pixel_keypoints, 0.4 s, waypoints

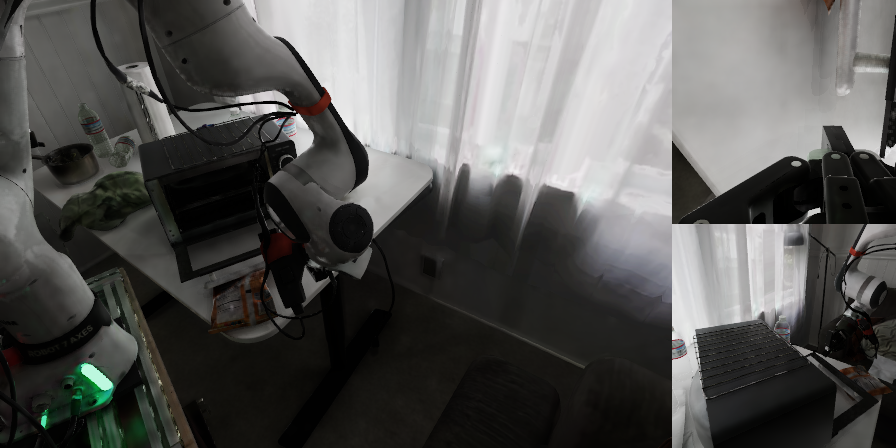R -70 70 858, -27 19 94, -35 -93 9, 0. Camera 627, -7 -78 -62

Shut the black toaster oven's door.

R472512531464533527460517528
